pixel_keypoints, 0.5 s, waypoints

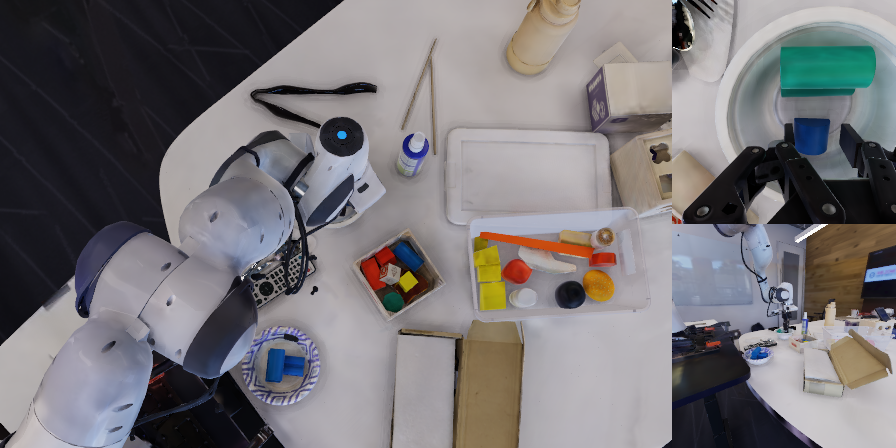R 10 -64 1422, -1 21 98, 11 -97 21, 45. Camera 1428, 0 -19 -98

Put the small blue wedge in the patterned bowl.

R506430514504473514508432512
